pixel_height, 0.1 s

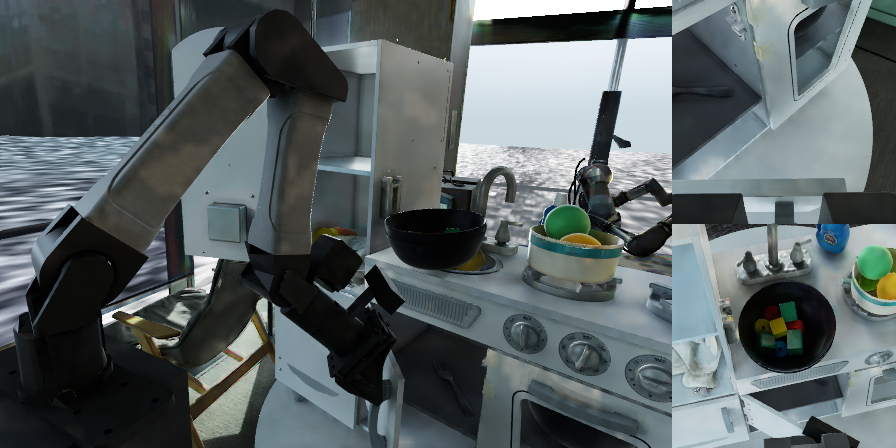R 68 377 493, 75 66 9, 12 1 -99, 10. Camera 683, 1 24 97, 100 -4 0

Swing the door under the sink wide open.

R350391310498515505494
